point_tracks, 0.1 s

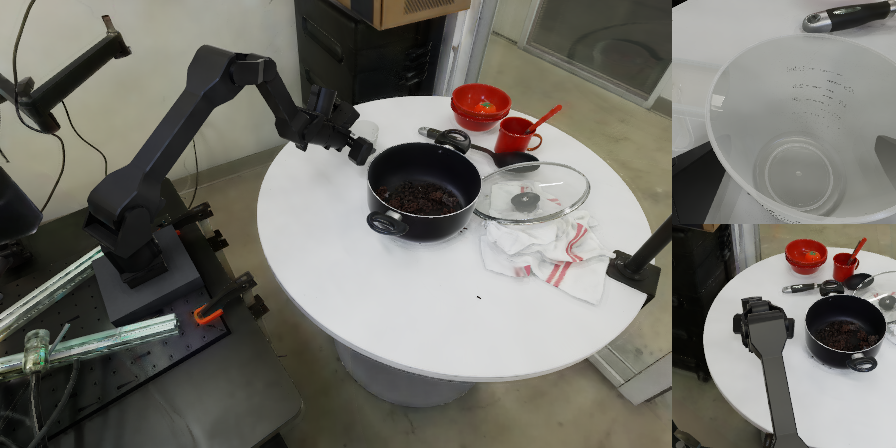R 68 -216 1007, 71 -1 70, 58 57 -58, 86. Camera 652, -4 -67 -74
0: (329.0, 135.8, 0.923)
1: (349.6, 134.3, 1.038)
2: (374.2, 152.1, 0.977)

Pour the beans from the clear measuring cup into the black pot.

0: (326.7, 135.3, 0.917)
1: (347.7, 133.7, 1.032)
2: (372.3, 151.6, 0.971)
